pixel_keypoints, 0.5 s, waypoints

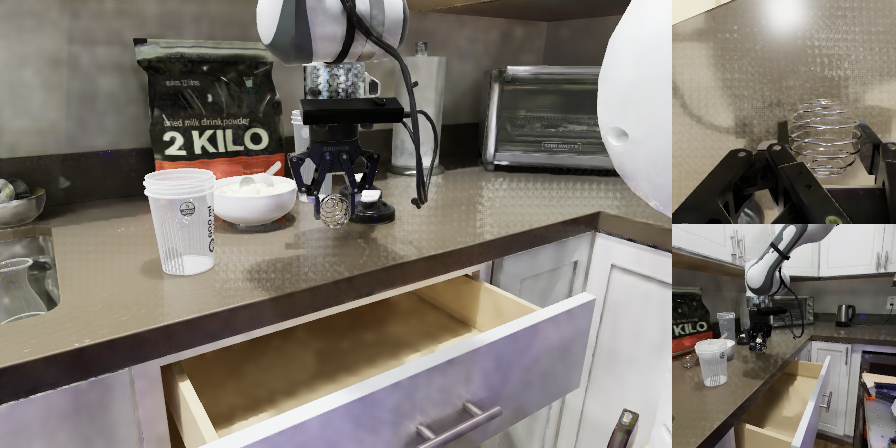R -3 -20 739, 1 95 32, -98 7 -19, 51. Camera 268, 0 -95 -31

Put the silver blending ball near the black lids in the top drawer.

R569367280576506287553509296
